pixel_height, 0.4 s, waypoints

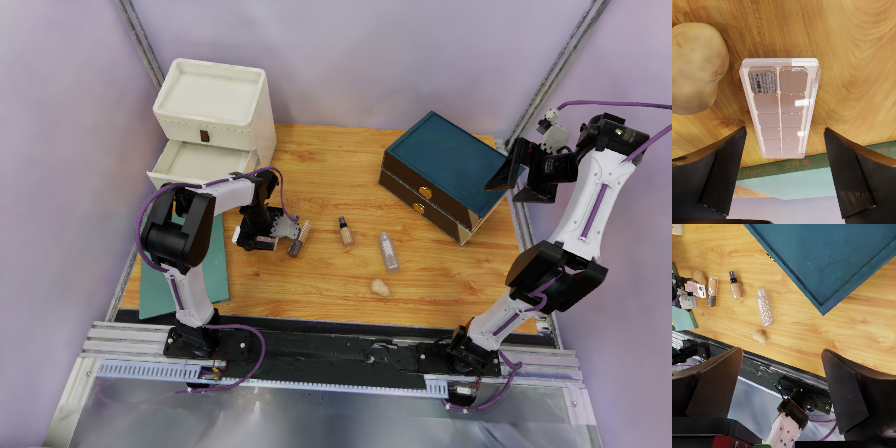R 392 647 475, -42 77 47, 88 48 1, 85. L -212 931 502, 5 100 -1, -17 0 -98, 77. Camera 949, 2 86 51, 100 -3 0

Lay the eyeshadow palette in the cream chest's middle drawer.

R505190302500500500500 L256238011501500496460
